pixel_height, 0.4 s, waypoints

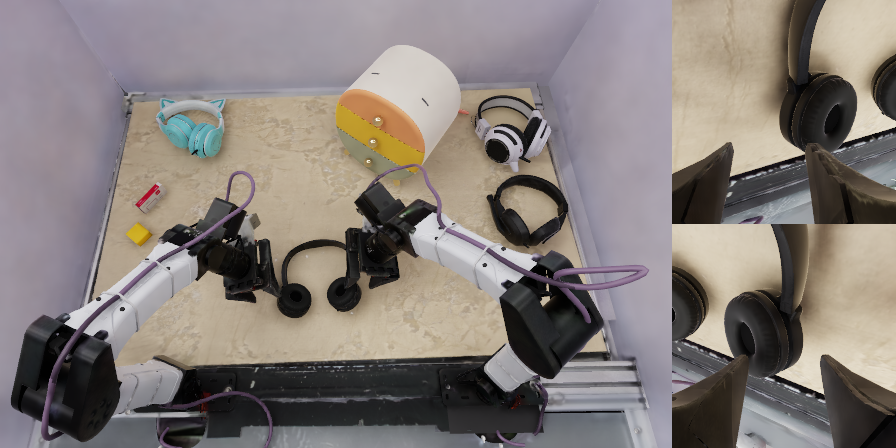R 38 837 234, -39 92 -3, 92 39 7, 52. L -158 836 211, 38 92 5, 91 -38 13, 53. Camera 898, -1 92 40, 100 1 0

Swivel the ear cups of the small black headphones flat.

R366290034498495501499 L266300035499502499499
